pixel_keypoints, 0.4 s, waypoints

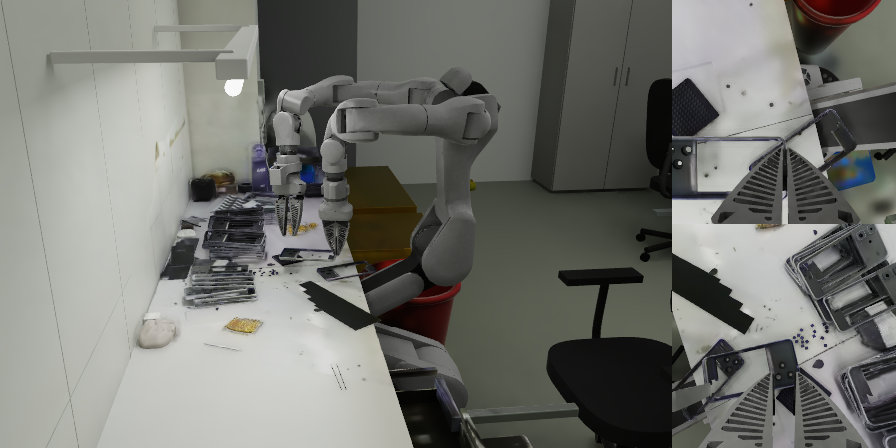R -147 23 1950, 1 100 9, -93 -3 36, 26. L 3 84 1942, 2 92 39, 99 3 -14, 2. Camera 808, 0 -94 -34

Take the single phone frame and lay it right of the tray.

R444471484450527498439526492 L499485501501538501498538500
